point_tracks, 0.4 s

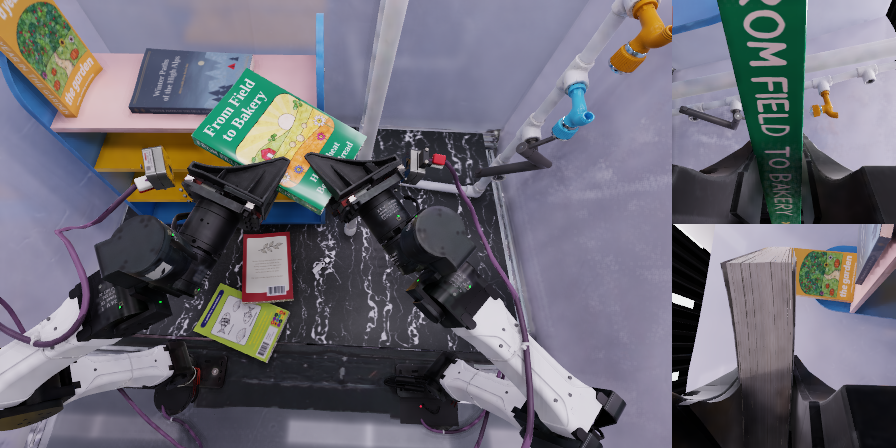R -26 -85 476, -57 -81 15, -16 29 94, 22. L -80 -77 465, 39 -86 33, 17 -29 -94, 23. Camera 903, 2 -44 -90
0: (367.4, 232.8, 0.458)
1: (318.8, 155.3, 0.456)
2: (315.4, 169.4, 0.496)
10: (233.3, 244.8, 0.425)
11: (277.0, 159.7, 0.444)
12: (276.8, 173.8, 0.485)

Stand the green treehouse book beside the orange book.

0: (368.4, 232.0, 0.456)
1: (318.5, 158.1, 0.464)
2: (316.9, 164.7, 0.483)
10: (235.5, 243.8, 0.426)
11: (277.9, 162.4, 0.456)
12: (277.9, 169.0, 0.475)
